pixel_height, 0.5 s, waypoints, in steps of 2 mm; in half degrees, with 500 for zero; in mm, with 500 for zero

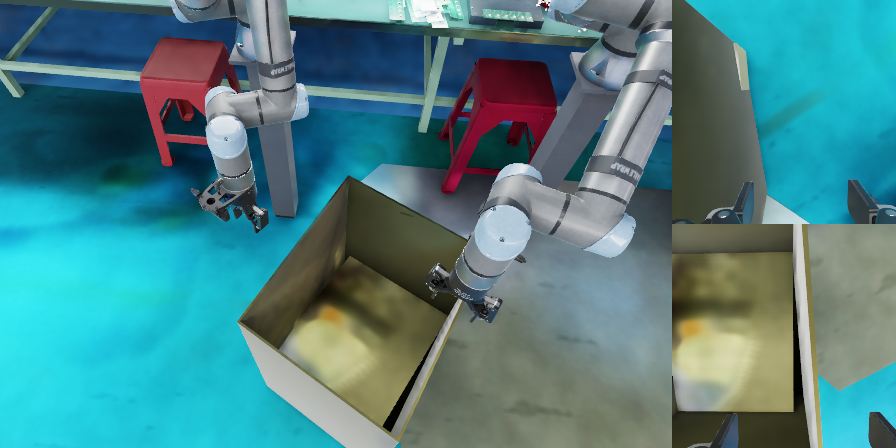R 256 865 375, -2 100 2, 82 3 -58, 87. L -213 926 629, -1 100 0, -78 -1 63, 67. Camera 1555, 1 83 56, 100 -1 0

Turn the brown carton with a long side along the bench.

R453307345500500500501 L290226315499492496501
